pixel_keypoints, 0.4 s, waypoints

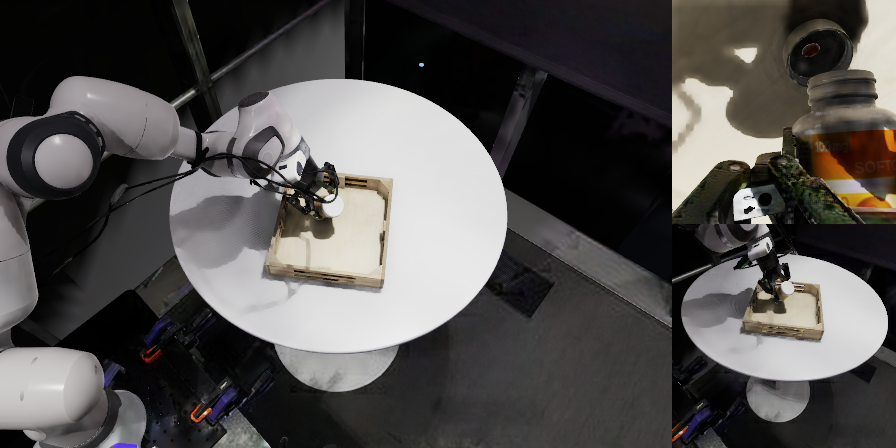R -24 -42 1173, 42 62 66, 71 -68 18, 56. Camera 1017, 0 -55 -84

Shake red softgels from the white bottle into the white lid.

R465427496484482499493468493
